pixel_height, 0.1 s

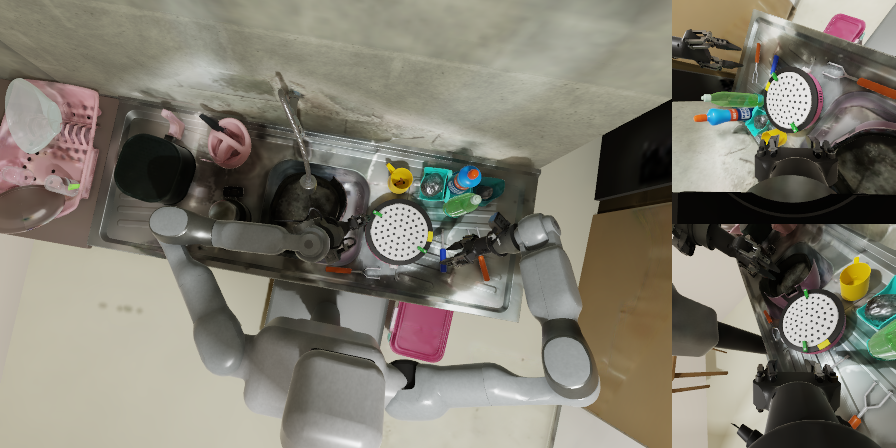R 331 1299 14, -56 81 -19, 50 51 70, 60. L 78 1311 121, 53 81 26, -73 59 -34, 59. Camera 1490, 0 100 9, 100 0 0

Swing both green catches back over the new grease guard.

done
